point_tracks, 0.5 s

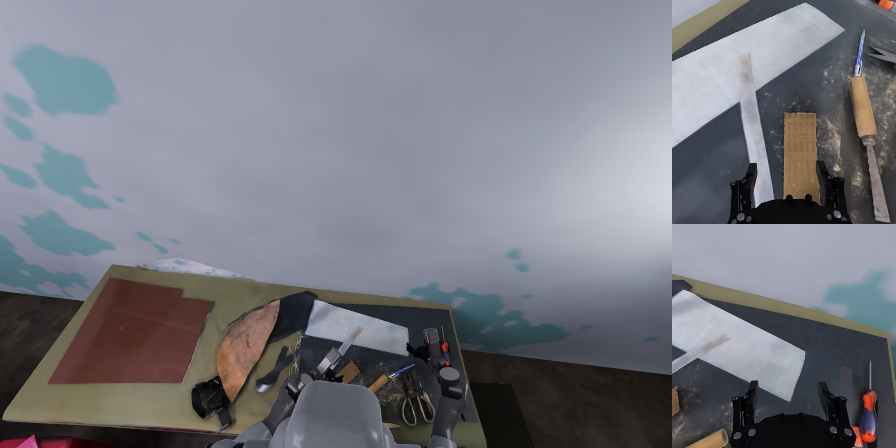R 346 512 1245, -19 -13 97, 98 -14 17, 70. L -4 640 1274, 50 20 84, 66 54 -52, 70. Camera 1454, 1 -70 -71
0: (431.2, 360.1, 1.129)
1: (407.1, 346.0, 1.238)
2: (426.6, 341.6, 1.253)
10: (320.1, 376.8, 1.173)
11: (342.1, 378.6, 1.251)
12: (328.5, 362.0, 1.298)

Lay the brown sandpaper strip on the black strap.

10: (323.0, 377.6, 1.172)
11: (344.6, 380.6, 1.248)
12: (331.5, 363.4, 1.296)
